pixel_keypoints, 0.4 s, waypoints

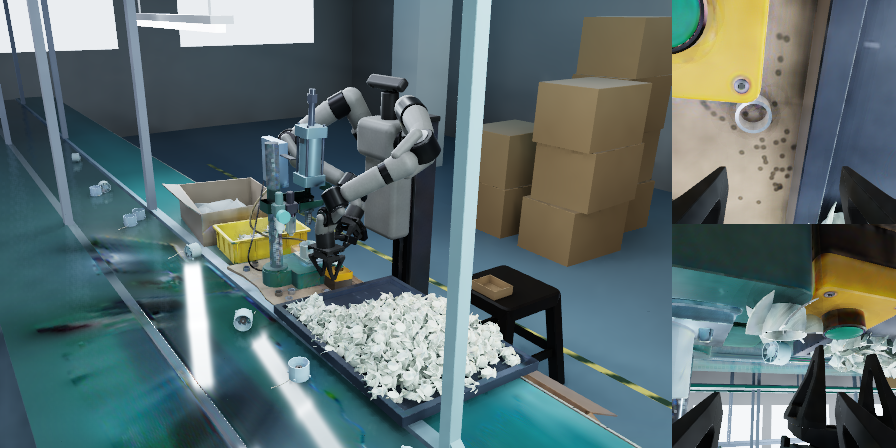R 5 62 1890, -47 83 -31, 78 22 -58, 55. L -24 152 1775, 7 96 26, 63 16 -76, 54. Camera 823, 0 -94 -34

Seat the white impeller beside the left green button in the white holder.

R519510511489543501510553499 L489518500501580498484571502
